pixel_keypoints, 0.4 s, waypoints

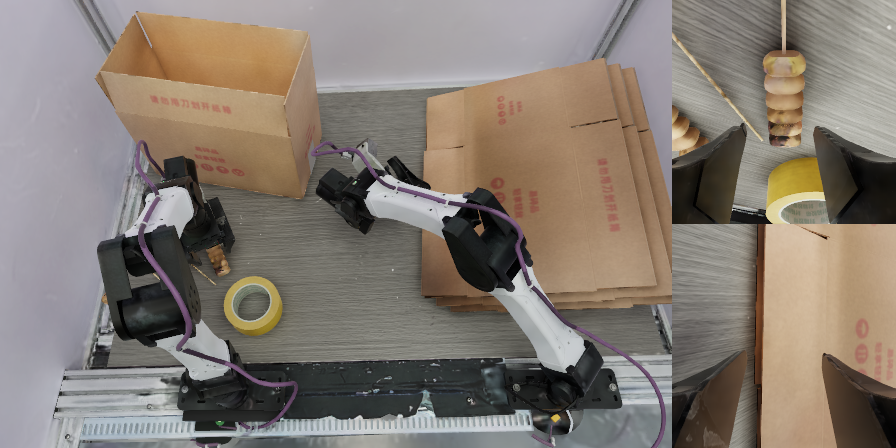R 168 -72 1039, 59 -44 68, 59 -34 -73, 63. L -266 58 1021, -6 30 95, 90 -40 19, 56. Camera 963, -5 -47 -88

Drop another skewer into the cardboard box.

R548486500563462502592438498 L369525532396534529363556530
